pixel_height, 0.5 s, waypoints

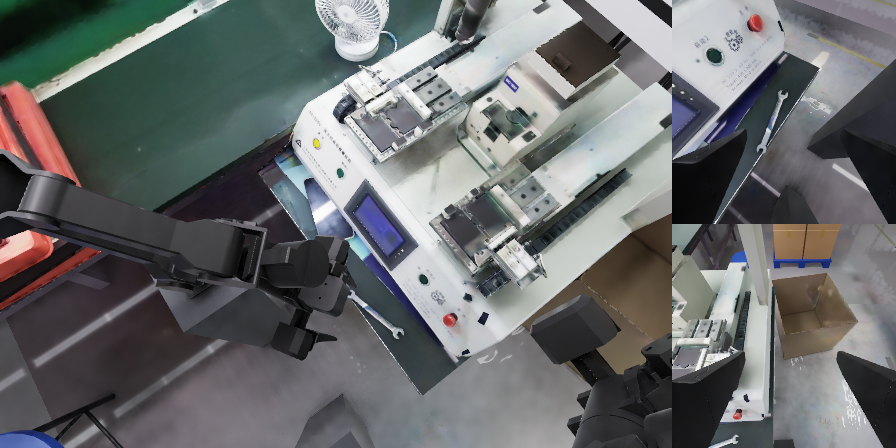R 300 443 -4, 63 66 42, 56 0 -83, 86. L 7 686 78, 63 73 -25, -36 -1 -93, 86. Camera 797, 0 95 31, 100 0 0

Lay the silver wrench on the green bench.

R636365354 L347310098500500500456
